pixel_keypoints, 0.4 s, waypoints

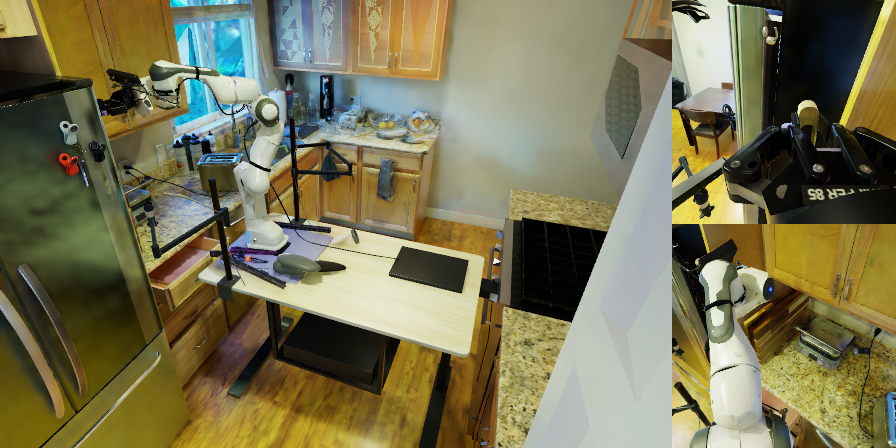R -853 -389 1421, -38 57 -73, -92 -27 27, 24. Camera 1090, 0 -86 -50

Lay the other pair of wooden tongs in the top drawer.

R292319511269339515265337510
